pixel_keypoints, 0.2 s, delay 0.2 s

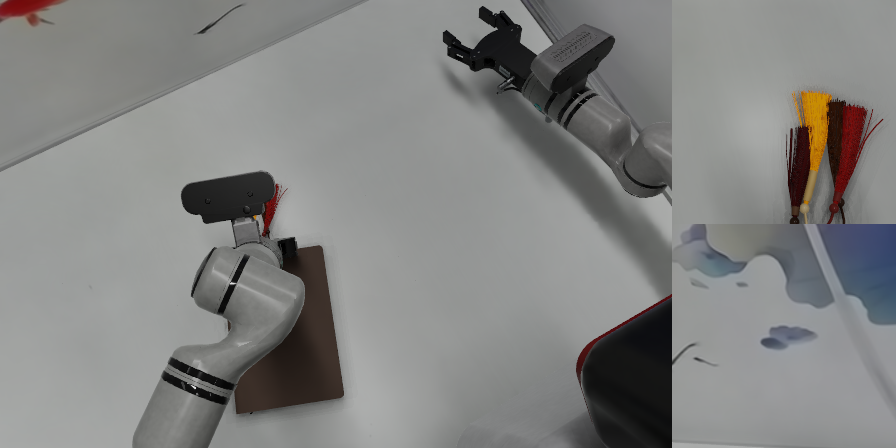R 196 -287 825, -56 -67 48, 81 -57 15, 64. L -100 33 798, -6 -7 100, 98 -17 5, 28. Camera 806, 0 -28 -96

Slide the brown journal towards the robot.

L424587492446562494413572493
